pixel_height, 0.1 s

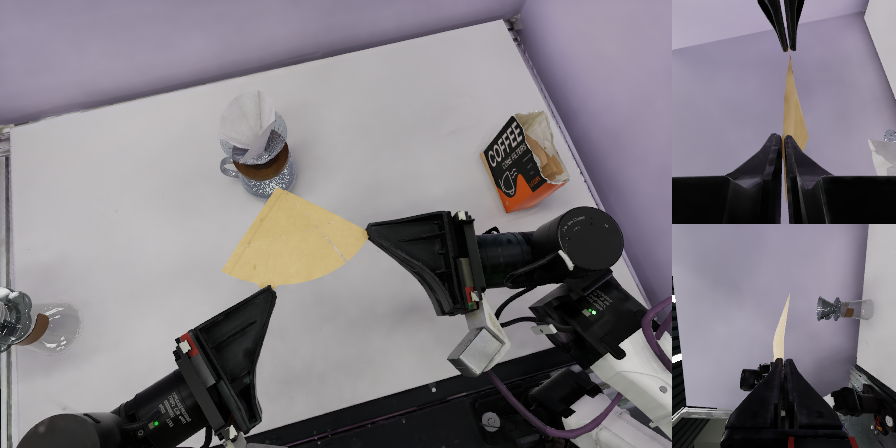R 43 436 132, -100 -3 -9, -3 100 1, 1. L -67 419 61, 83 8 55, -14 99 8, 1. Camera 781, 0 95 32, 100 0 0

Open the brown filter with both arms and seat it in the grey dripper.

R379238345500500500540 L268304362500500500499
